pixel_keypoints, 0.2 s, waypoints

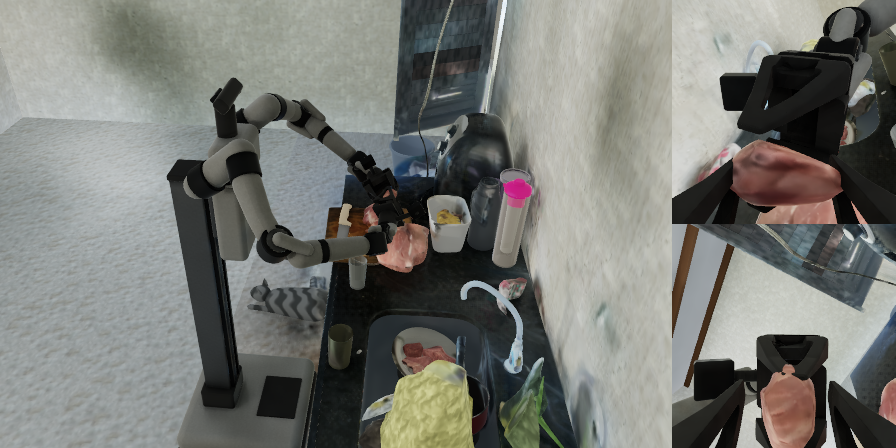R 171 -88 1823, 16 -74 66, 45 65 62, 53. L 160 -84 1834, 24 57 -79, -87 49 9, 53. Camera 1339, 0 -83 -56

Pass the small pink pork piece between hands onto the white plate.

R551500500549443499561470502 L540430500547463499555456501
